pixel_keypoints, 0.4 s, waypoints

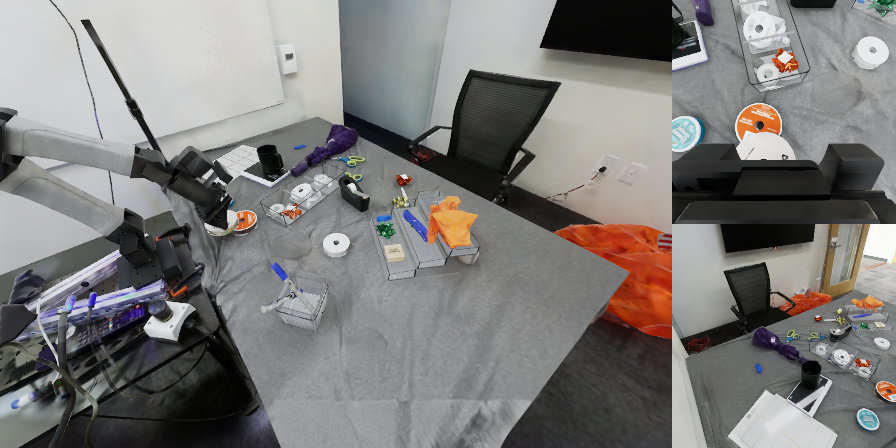R -350 -2 810, 46 42 78, 58 52 -62, 39. Camera 610, -6 -74 -67

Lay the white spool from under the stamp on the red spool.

R365464534396484528402495537
